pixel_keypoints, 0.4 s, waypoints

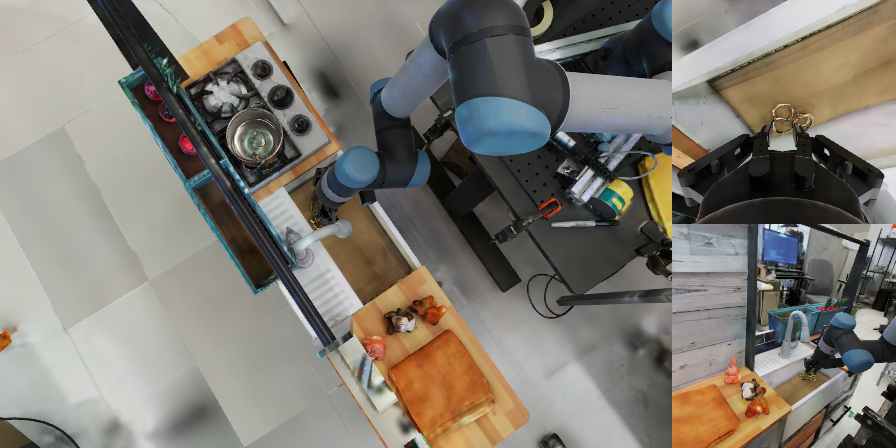R -41 -45 1372, -30 23 93, 21 96 -17, 32. Camera 1411, 0 -15 -99

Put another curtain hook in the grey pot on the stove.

R478404392467421402469434407
